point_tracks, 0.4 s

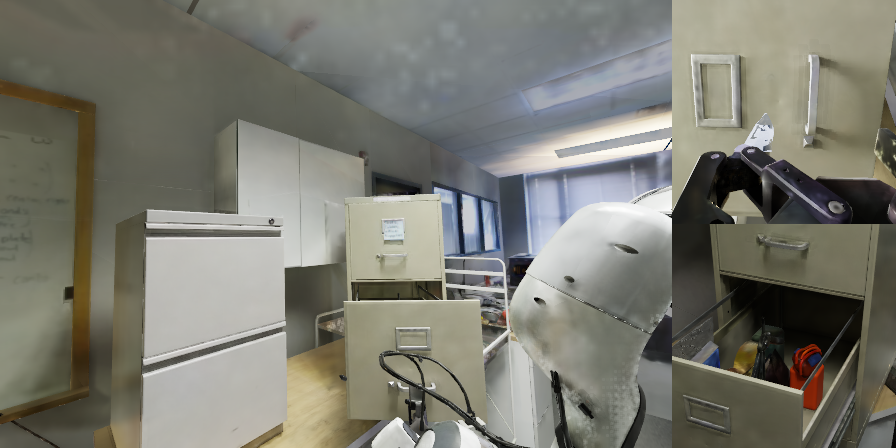R 180 412 618, 20 5 98, 3 100 -6, 83. Camera 595, -3 -100 7
0: (420.4, 442.6, 0.500)
1: (413.6, 380.7, 0.621)
2: (415.8, 427.3, 0.615)

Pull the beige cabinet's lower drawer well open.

0: (425.2, 443.3, 0.495)
1: (419.3, 381.1, 0.615)
2: (421.9, 428.3, 0.608)
